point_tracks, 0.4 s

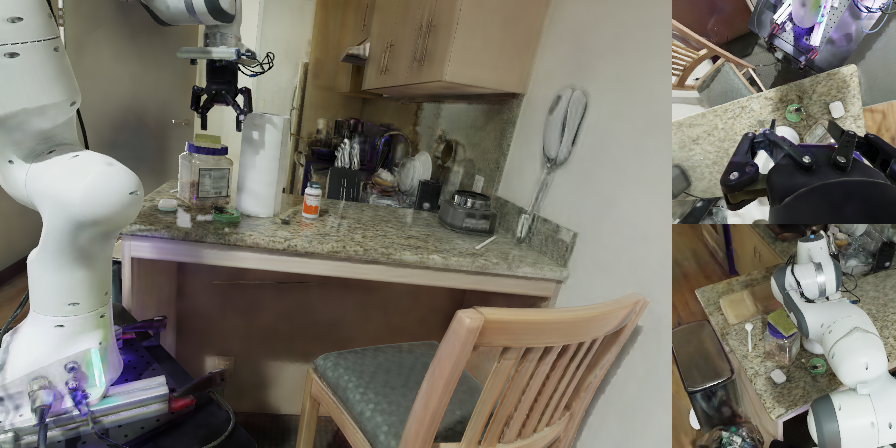R -282 -228 974, -6 99 14, -98 -8 17, 87. Camera 333, 15 -95 -28
0: (222.1, 80.5, 0.957)
1: (241.9, 132.1, 0.965)
2: (201.2, 130.4, 0.983)

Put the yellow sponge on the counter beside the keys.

0: (210.3, 68.7, 0.994)
1: (229.2, 119.3, 1.009)
2: (187.0, 115.7, 1.007)
